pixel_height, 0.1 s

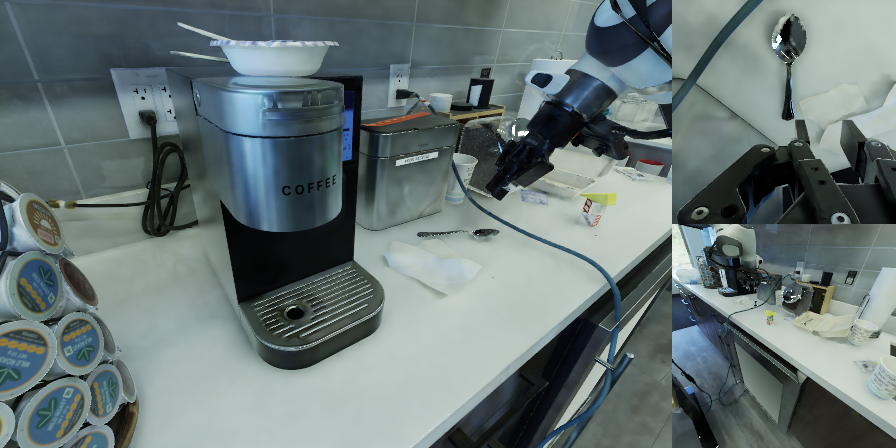R 314 243 581, -49 87 2, -6 -1 -100, 32. Camera 367, 1 49 87, 100 -1 0

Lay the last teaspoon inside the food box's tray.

R487183130501498504499
